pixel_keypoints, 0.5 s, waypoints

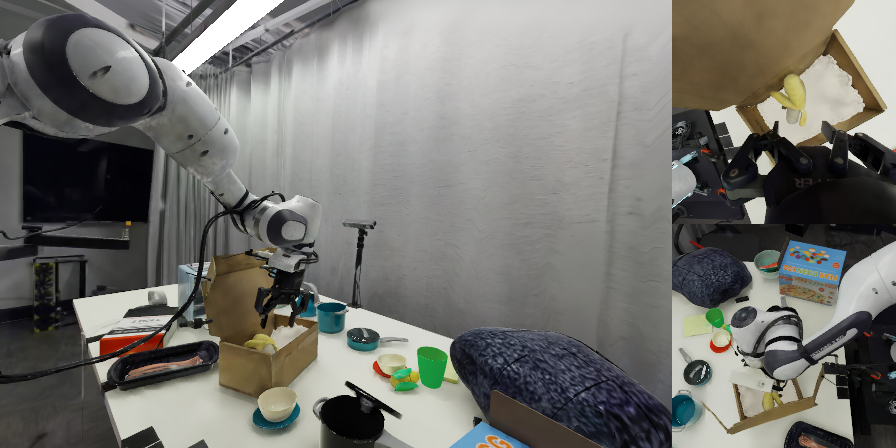R -156 269 727, -25 96 7, 82 18 54, 75. Camera 444, 4 -100 -4

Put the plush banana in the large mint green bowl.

R444631501415697504453690508
